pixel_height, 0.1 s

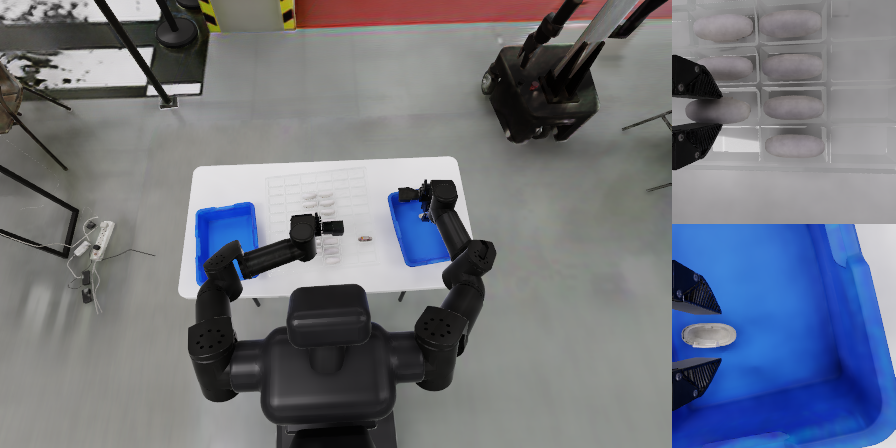R 361 1276 553, 8 100 6, 7 -7 100, 40. L -98 1265 392, 1 100 -8, 8 -8 -99, 22. Camera 1328, 0 93 37, 100 0 0

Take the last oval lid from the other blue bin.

R423214049500499500501 L312250062500500500478
